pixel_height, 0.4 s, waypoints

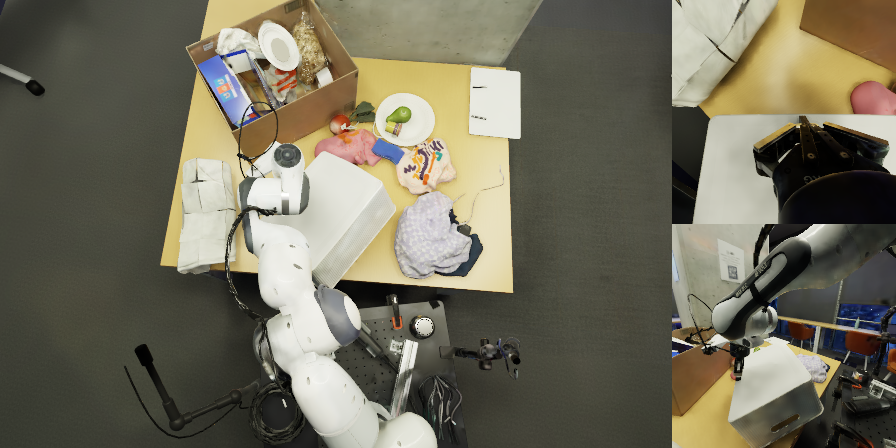R -155 1261 446, -11 99 9, 61 -1 79, 0. Camera 1428, 0 97 25, 100 0 0

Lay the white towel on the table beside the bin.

R284187135502501503500
